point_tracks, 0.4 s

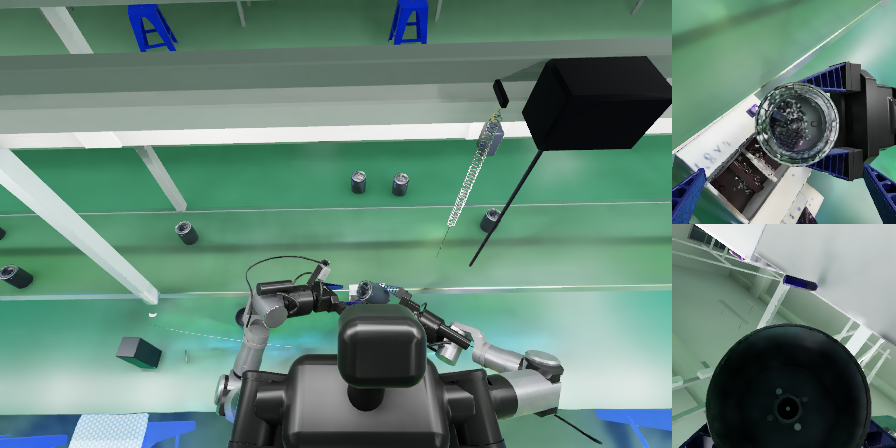R 123 231 1190, -82 -48 32, -49 87 2, 69. L 44 222 1148, 84 -4 54, 53 32 -79, 103. Camera 1345, -3 -55 -83
0: (405.8, 314.6, 1.152)
1: (380.3, 282.6, 1.189)
2: (366.9, 306.0, 1.191)
10: (316.9, 300.2, 1.083)
11: (361.1, 303.9, 1.100)
12: (339.3, 285.4, 1.197)

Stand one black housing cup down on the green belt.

0: (405.8, 314.6, 1.152)
1: (378.7, 285.5, 1.189)
2: (368.5, 303.0, 1.191)
10: (333.6, 297.8, 1.105)
11: (375.5, 300.4, 1.125)
12: (355.9, 284.7, 1.212)
